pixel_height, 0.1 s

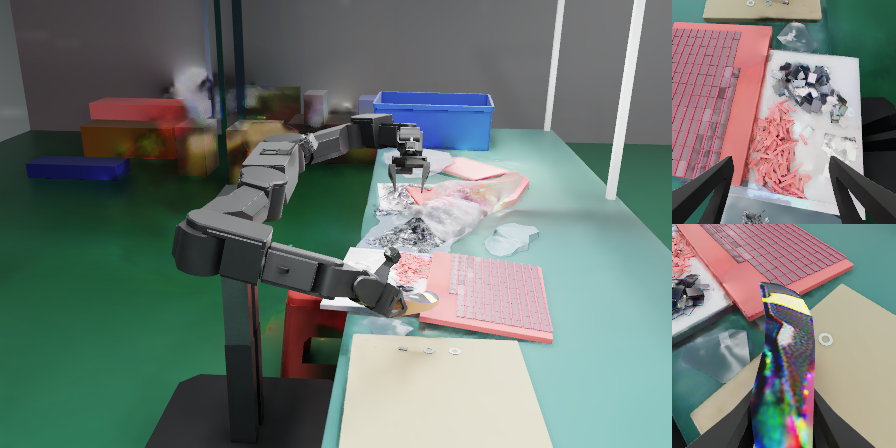R 135 670 1307, 63 59 50, 63 -1 -78, 36. L 211 559 1830, -6 74 -67, -100 -1 9, 73. Base. Camera 811, 0 34 94, 100 0 0

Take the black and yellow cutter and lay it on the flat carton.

R397313139500509499485 L409189252500500500501 B500500500
